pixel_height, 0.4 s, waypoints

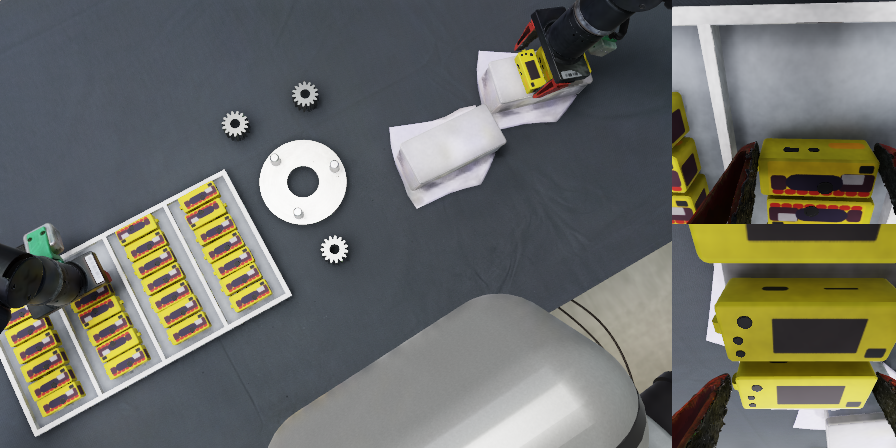R 287 834 383, -25 96 -8, 28 -1 -96, 71. L -372 894 56, -1 100 0, 88 1 48, 60. Camera 919, 0 98 18, 100 0 0

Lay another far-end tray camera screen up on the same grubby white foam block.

R531066098500500500502 L083289043500500500487
